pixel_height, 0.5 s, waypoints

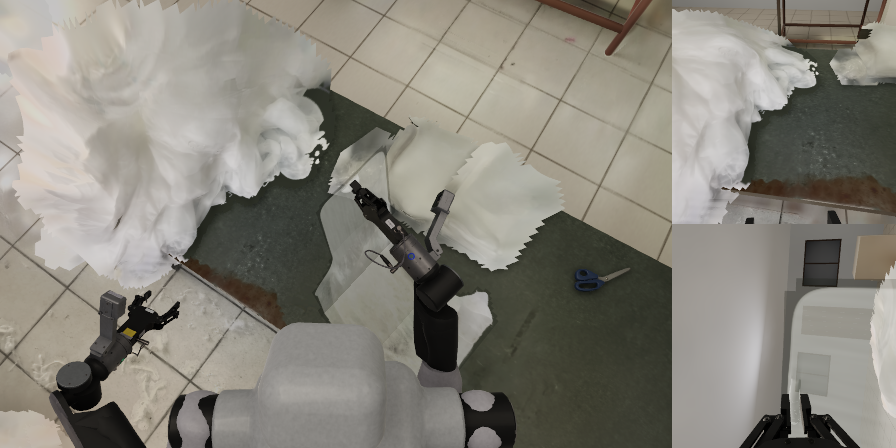R 25 843 421, -65 -26 71, -19 97 18, 9. L -434 1118 258, 31 57 76, 92 1 -38, 70. Camera 1332, -1 93 38, 100 1 0

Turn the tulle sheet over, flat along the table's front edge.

R296177485485484480491
